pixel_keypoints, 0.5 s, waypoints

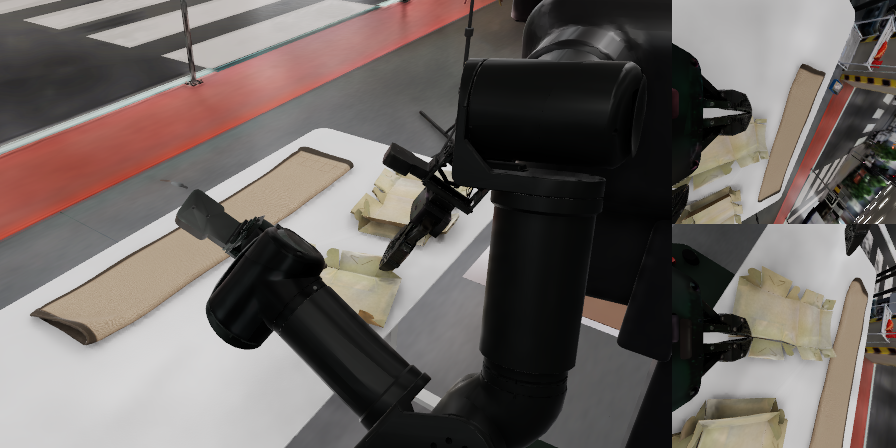R 92 76 1187, -54 69 48, 16 -48 86, 2. L -166 98 1000, -39 26 88, 48 -76 44, 0. Camera 737, 0 -84 -54

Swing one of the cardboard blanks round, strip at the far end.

R593511474551577484555570480 L415571499397586499390601499
